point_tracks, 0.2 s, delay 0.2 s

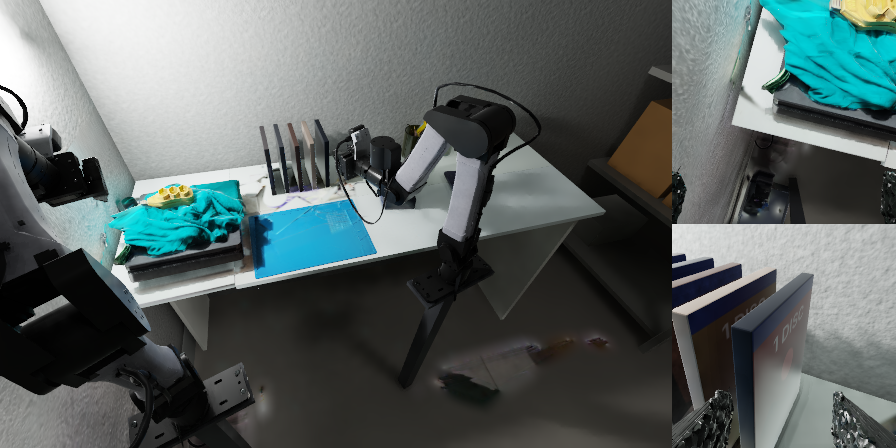R 17 -207 927, -58 -52 63, 81 -44 38, 49. L -434 -33 528, -23 31 92, 88 -34 34, 94. Camera 669, 0 -70 -72
0: (368.8, 168.7, 0.851)
1: (332.2, 155.9, 0.914)
2: (351.6, 147.3, 0.940)
10: (21.2, 169.6, 0.418)
11: (108.9, 193.3, 0.547)
12: (28.0, 215.5, 0.509)

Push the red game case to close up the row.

0: (380.6, 160.3, 0.873)
1: (336.5, 165.6, 0.913)
2: (348.3, 150.9, 0.956)
10: (21.2, 169.5, 0.417)
11: (108.9, 193.3, 0.547)
12: (28.0, 215.5, 0.509)
